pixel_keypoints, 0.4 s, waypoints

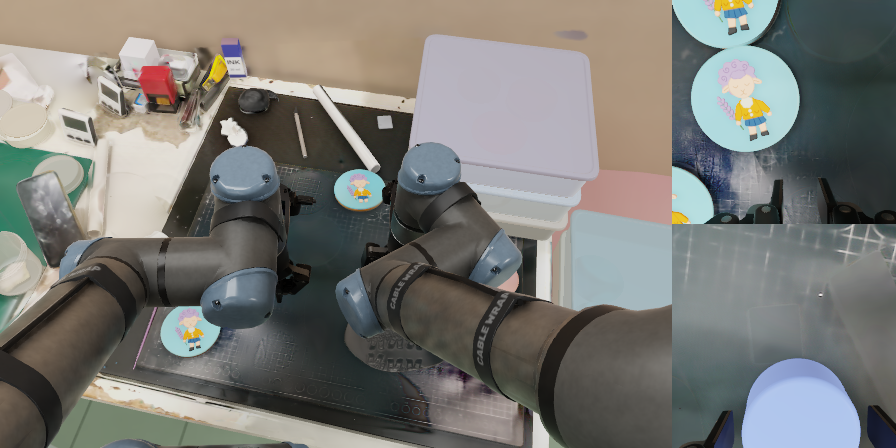R 118 95 948, 0 54 84, 100 -1 1, 87. L -104 111 872, 0 54 84, 99 10 -6, 27. Camera 875, 0 -53 -85

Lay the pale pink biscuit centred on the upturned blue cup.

R581513467542568471602568471 L427548500450605500420601500
